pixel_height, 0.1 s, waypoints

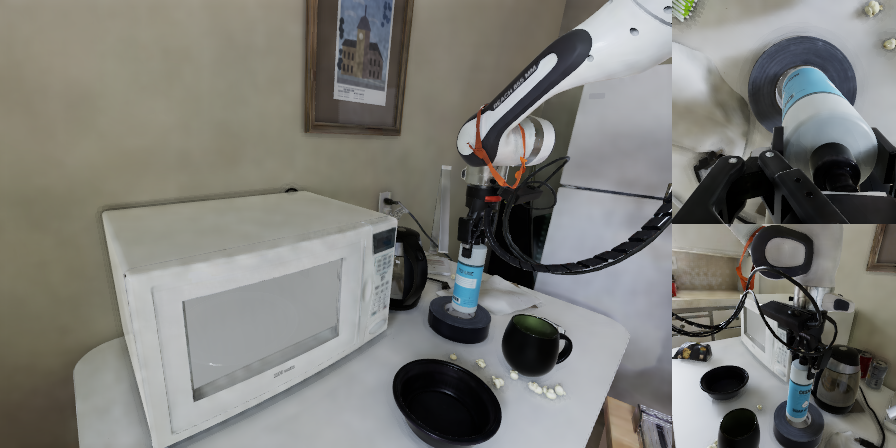R 353 277 729, 1 100 -1, -77 0 -63, 62. Camera 496, 1 29 96, 100 -4 0

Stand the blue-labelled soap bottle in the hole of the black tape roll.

R471251218502499501460
